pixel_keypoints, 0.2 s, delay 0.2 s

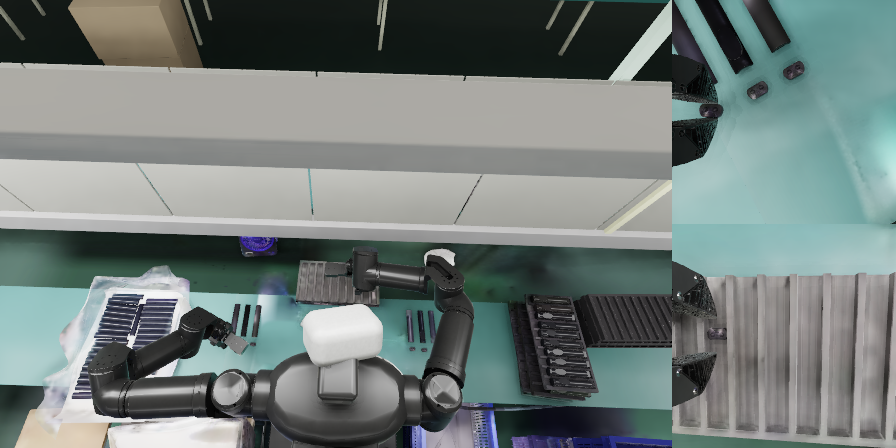R 87 251 1429, -1 43 90, 4 -90 43, 31. L -412 452 1366, -1 51 86, -53 73 -44, 12. Camera 1436, 1 -52 -85

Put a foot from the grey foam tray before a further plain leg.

R523583513521602514521588510 L387664507393680508397673504
